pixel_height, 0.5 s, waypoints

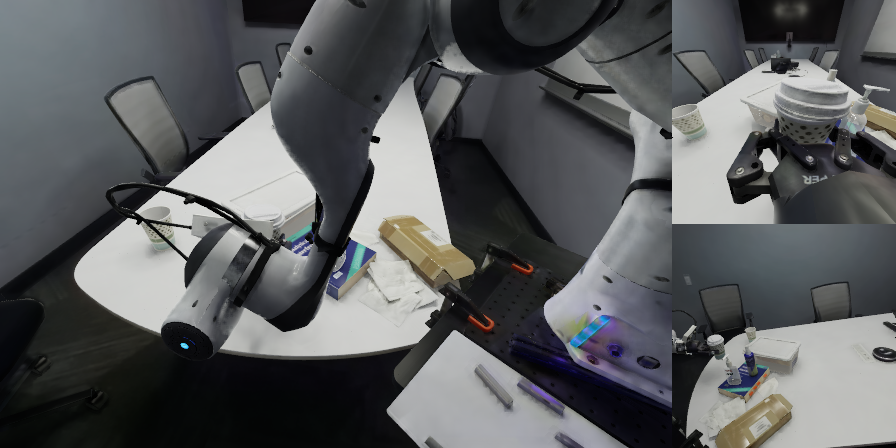R -146 428 552, 7 26 96, 100 1 -8, 77. Camera 607, 2 57 82, 100 -4 0

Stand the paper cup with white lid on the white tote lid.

R266185216497492498501
